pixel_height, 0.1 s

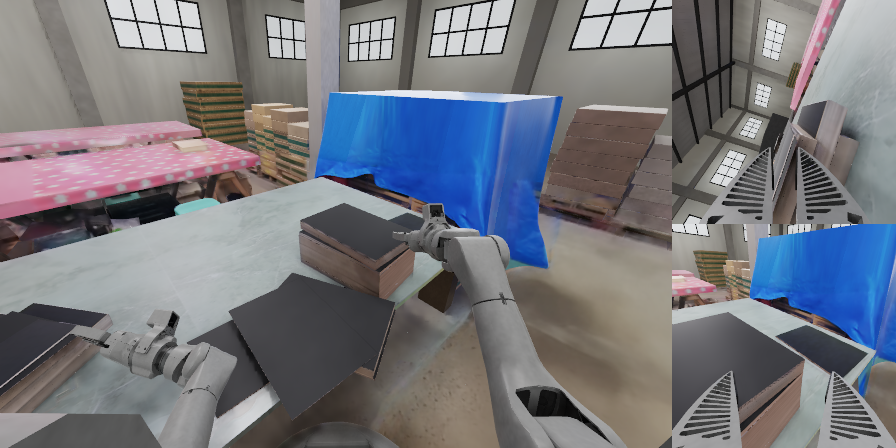R 258 439 760, 2 43 90, 100 -3 0, 119. L -598 545 451, -97 0 25, 9 95 31, 31. Base. Camera 665, 1 47 88, 100 -1 0

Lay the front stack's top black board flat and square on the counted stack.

R414235227 L080333127512500497501 B500500500
